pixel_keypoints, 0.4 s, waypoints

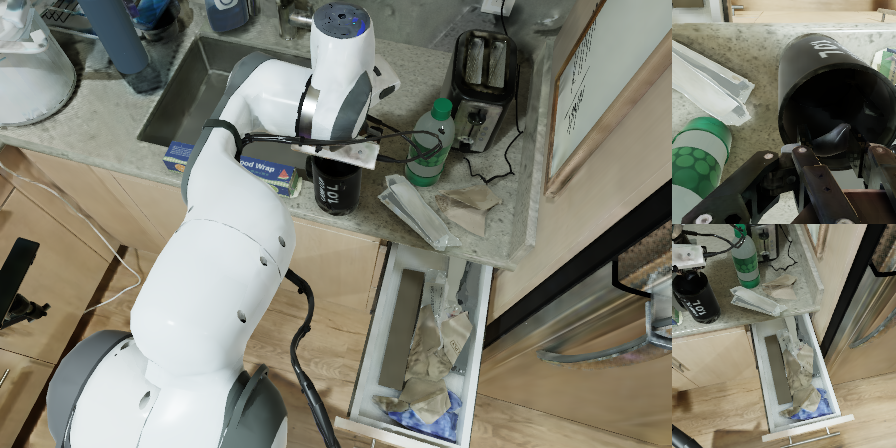R 18 -144 880, 4 32 95, -96 -24 12, 31. Camera 942, 0 -44 -90

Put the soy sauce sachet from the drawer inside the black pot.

R499348548505402541496398537
